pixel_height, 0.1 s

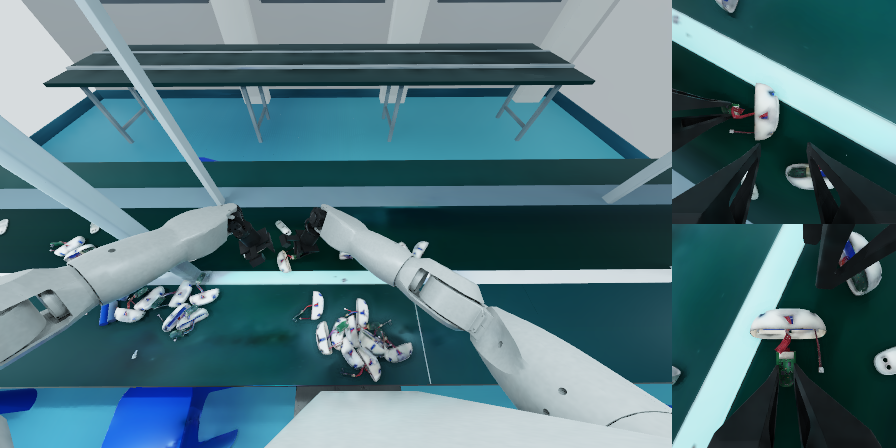R -149 750 387, -49 84 -23, -39 2 92, 17. L -261 712 371, 26 96 -7, -88 20 -44, 55. Base. Head 0 54. Camera 791, 0 81 58, 100 0 0

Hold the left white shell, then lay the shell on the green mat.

R299255042493511507498 L269253076500500500501 B500500500 E500500
